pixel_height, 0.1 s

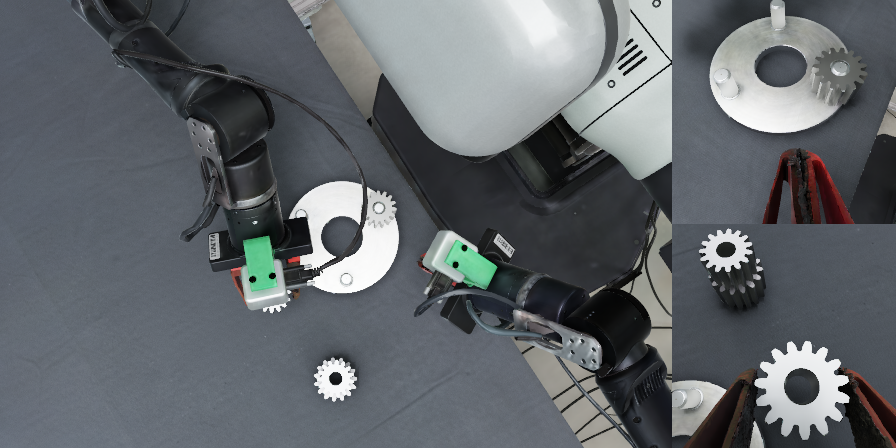R -72 933 73, 12 73 -67, -98 0 -18, 42. L 107 955 103, -66 67 35, 50 3 87, 0. Camera 1012, 0 99 16, 100 0 0

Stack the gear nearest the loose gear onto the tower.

R317326088497497499486 L432240074506483507500
